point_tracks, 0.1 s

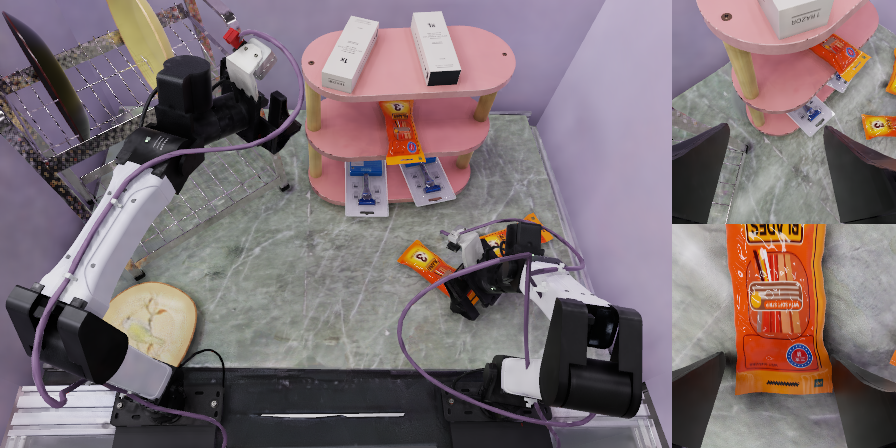R 277 146 1015, -44 13 89, 67 -61 42, 87. L -96 -187 798, 66 -45 60, 73 59 -35, 79. Camera 958, 1 -52 -85
0: (508.7, 292.3, 0.908)
1: (451.5, 309.4, 0.992)
2: (479.5, 276.0, 1.038)
10: (221.0, 136.6, 0.725)
11: (299.2, 127.6, 0.780)
12: (258.8, 97.7, 0.815)

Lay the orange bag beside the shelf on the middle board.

0: (515.8, 300.7, 0.919)
1: (450.9, 307.1, 0.990)
2: (476.6, 271.0, 1.035)
10: (220.9, 136.6, 0.725)
11: (299.3, 127.8, 0.780)
12: (258.6, 97.5, 0.815)
